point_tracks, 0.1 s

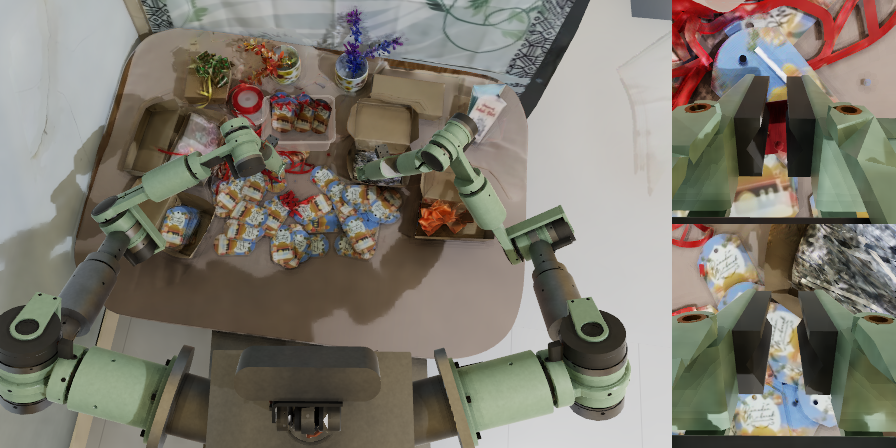R 77 -123 1316, -31 -1 95, 94 -17 31, 13. L -163 -148 1395, 10 12 99, 86 49 -15, 8. Camera 1330, 1 -31 -95
0: (388.2, 168.3, 1.203)
1: (361.7, 173.7, 1.311)
2: (374.2, 171.8, 1.322)
10: (260.9, 154.4, 1.277)
11: (276.8, 168.5, 1.393)
12: (267.4, 163.2, 1.397)

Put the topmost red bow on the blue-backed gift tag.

0: (388.2, 168.3, 1.203)
1: (361.2, 173.8, 1.311)
2: (374.7, 171.8, 1.322)
10: (256.1, 151.2, 1.279)
11: (271.7, 164.7, 1.396)
12: (265.3, 160.7, 1.399)
